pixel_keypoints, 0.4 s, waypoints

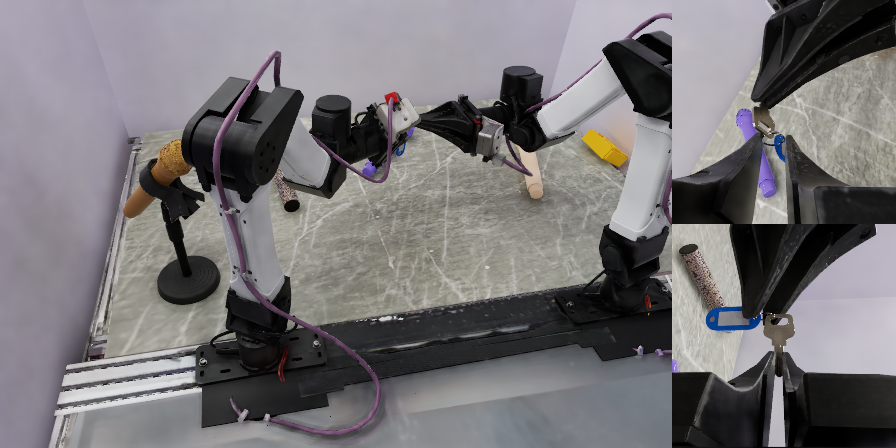R 162 -193 980, -98 17 -14, -4 -78 -62, 6. L 122 -170 967, 81 -38 45, 49 85 -17, 19. Camera 687, -1 -76 -65

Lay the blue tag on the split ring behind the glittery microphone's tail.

R643338499584357497585343501 L514397502570375496559358505
